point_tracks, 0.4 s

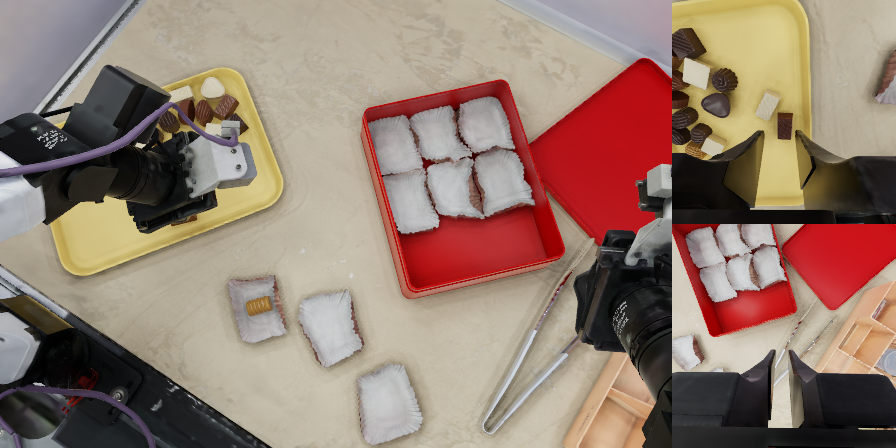R 243 54 549, 5 -48 88, 100 7 -2, 13. L -196 -30 736, 37 9 92, 27 94 -20, 37. Camera 751, 0 -27 -96
0: (647.1, 369.4, 0.444)
1: (576.8, 279.6, 0.549)
2: (612.0, 282.2, 0.549)
10: (111.3, 186.4, 0.625)
11: (185.6, 221.8, 0.730)
12: (175.7, 179.5, 0.742)

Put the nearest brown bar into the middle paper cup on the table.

0: (647.3, 369.0, 0.443)
1: (576.7, 279.3, 0.549)
2: (612.3, 281.9, 0.548)
10: (117.3, 185.1, 0.636)
11: (186.3, 225.5, 0.741)
12: (176.9, 184.2, 0.755)
